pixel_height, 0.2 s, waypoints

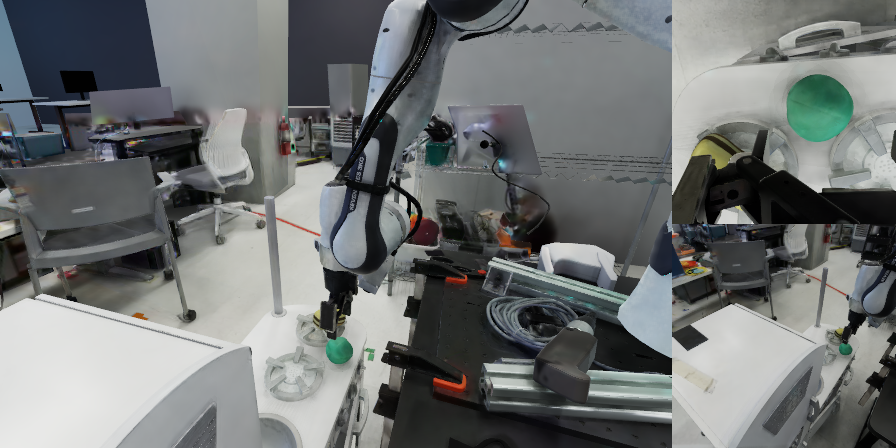R 8 525 653, -1 100 1, -38 0 -93, 87. Camera 627, 0 38 92, 100 0 0

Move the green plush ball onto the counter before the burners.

R341324111499500498499
